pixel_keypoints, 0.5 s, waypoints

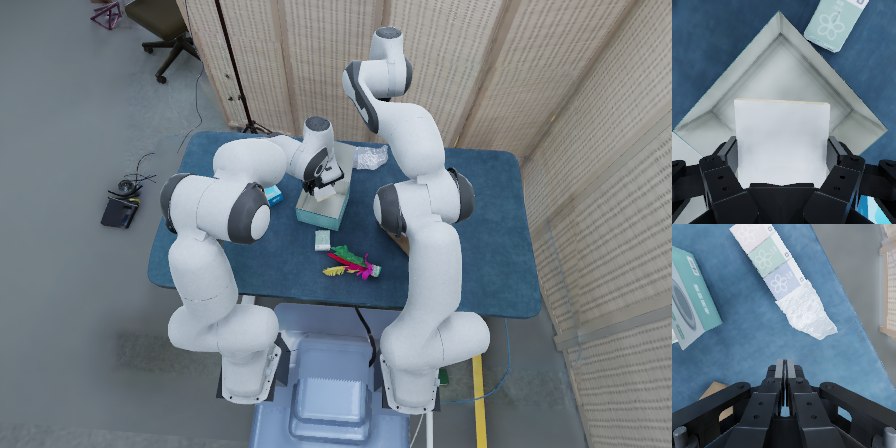R 136 -351 1273, -1 46 89, 59 -72 38, 1. L -50 -127 1323, 0 46 89, -88 42 -22, 68. Camera 1255, 0 -46 -89

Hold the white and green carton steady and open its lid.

R544306499539347501540344498 L487437561482467560494459553
